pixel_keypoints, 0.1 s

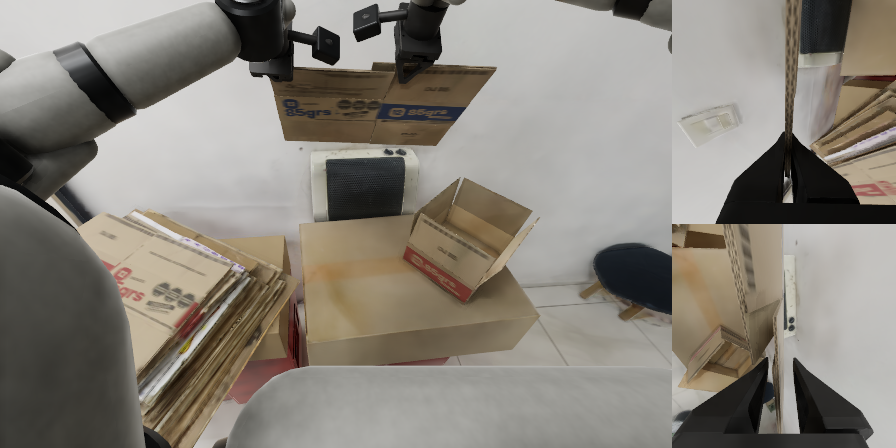R 132 -295 528, -6 26 96, 2 -96 26, 30. L -111 -281 518, -10 6 99, -1 100 -6, 4. Base. Camera 647, 1 -71 -70

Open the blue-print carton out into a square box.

R592169517570282506568259508 L435209492445286495445272493 B500500500
